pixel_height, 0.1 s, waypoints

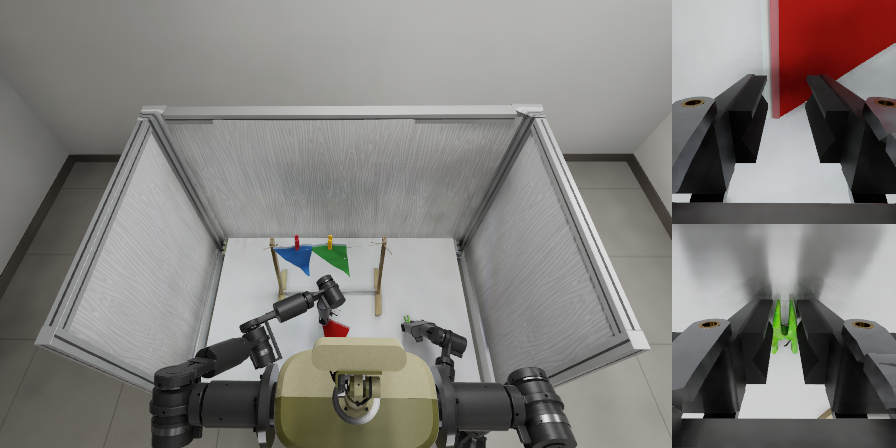R 284 1524 519, -9 90 42, -98 -1 -19, 15. L -55 1486 538, 0 100 0, -41 0 -91, 24. Camera 1543, -1 83 56, 100 1 0

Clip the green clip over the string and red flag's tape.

R410325019499500499498 L327319025500500500501
